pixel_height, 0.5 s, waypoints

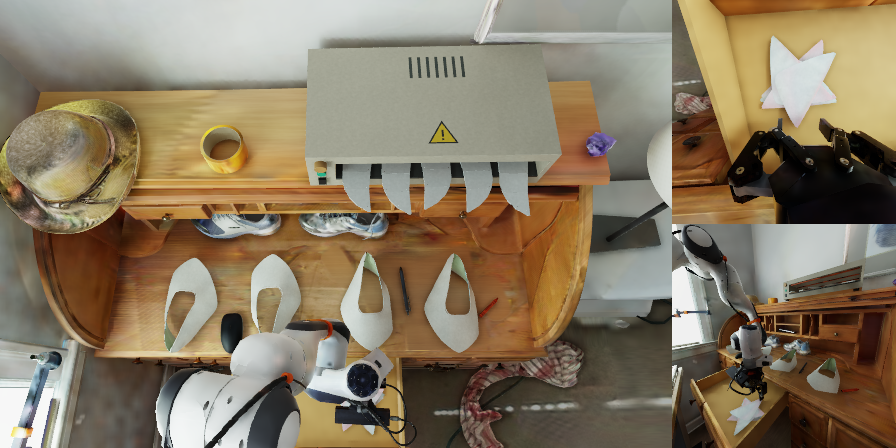R 31 1368 26, 0 100 1, -100 0 7, 67. Camera 1435, -2 94 34, 100 2 0

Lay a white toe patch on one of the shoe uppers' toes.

R358382032498500499500
